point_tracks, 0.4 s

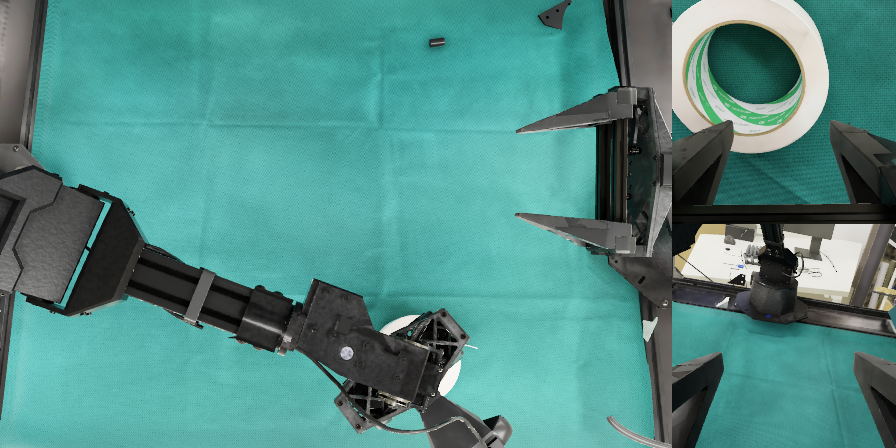R 179 -47 542, -100 -2 -2, 2 -100 1, 73. L 76 171 699, 10 24 97, -77 63 -8, 51. Camera 814, 2 -20 -98
0: (660.2, 175.2, 0.545)
1: (530.3, 223.6, 0.542)
2: (531.6, 122.2, 0.543)
10: (401.3, 368.6, 0.583)
11: (377.3, 388.6, 0.697)
12: (423.4, 349.2, 0.702)

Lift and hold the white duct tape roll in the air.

0: (660.1, 175.1, 0.545)
1: (530.2, 223.4, 0.542)
2: (531.5, 122.0, 0.543)
10: (411.3, 378.1, 0.567)
11: (385.1, 396.2, 0.680)
12: (433.3, 357.5, 0.685)
